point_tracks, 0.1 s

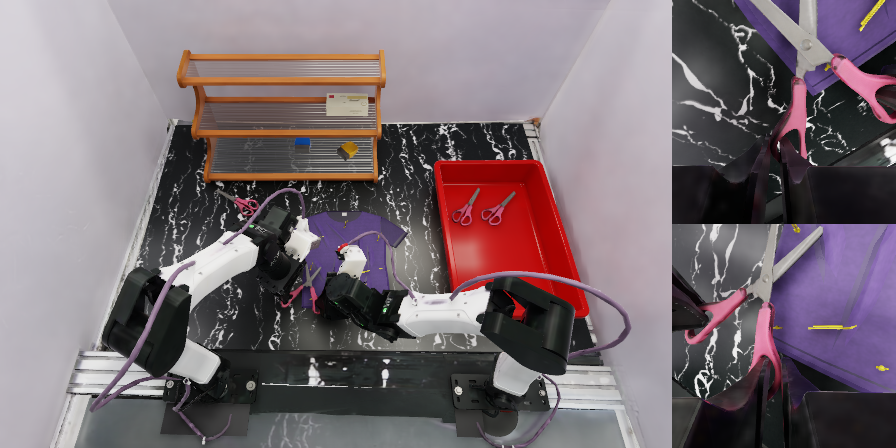R -32 176 943, -53 -17 83, 84 2 54, 10. L -119 164 951, 28 46 85, 78 40 -47, 8. Camera 947, -1 -51 -86
0: (351.2, 318.9, 0.843)
1: (316.7, 300.7, 0.935)
2: (327.7, 299.7, 0.951)
10: (263.0, 276.1, 0.850)
11: (289.3, 296.9, 0.945)
12: (280.7, 291.2, 0.958)

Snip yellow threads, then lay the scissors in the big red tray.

0: (351.0, 313.2, 0.851)
1: (317.5, 296.3, 0.944)
2: (324.8, 295.5, 0.955)
10: (263.7, 270.7, 0.856)
11: (287.7, 291.5, 0.953)
12: (281.5, 287.4, 0.962)
